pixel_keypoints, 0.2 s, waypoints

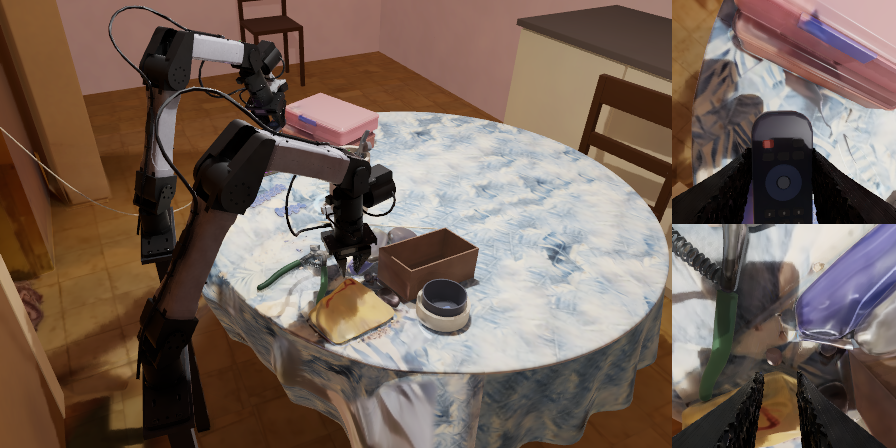R 28 96 1131, 2 81 59, 95 -20 24, 28. L -175 -290 1550, 26 57 78, 92 9 -37, 46. Camera 770, 0 -82 -57

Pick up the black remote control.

R511516514497588512522579513 L424303500448350501431350499
